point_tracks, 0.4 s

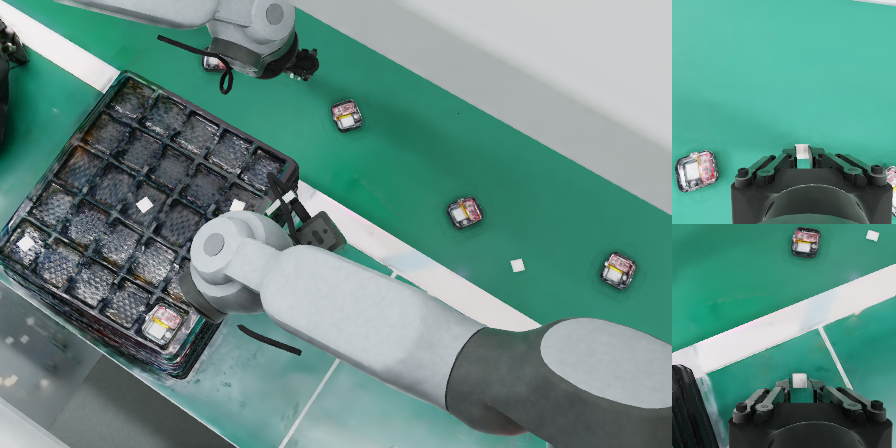R 5 74 989, 29 11 95, 57 77 -27, 22. L -58 -223 1101, 12 -1 99, 94 31 -11, 15. Camera 973, 0 -33 -94
0: (310.0, 276.5, 0.875)
1: (330.5, 268.3, 0.994)
2: (348.7, 293.5, 0.983)
10: (280.3, 53.9, 0.982)
11: (307.4, 74.7, 1.099)
12: (284.9, 67.7, 1.103)

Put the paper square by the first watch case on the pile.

0: (313.6, 274.2, 0.866)
1: (333.7, 266.1, 0.986)
2: (352.7, 292.3, 0.974)
10: (280.0, 55.1, 0.964)
11: (307.5, 76.4, 1.082)
12: (285.4, 69.2, 1.085)
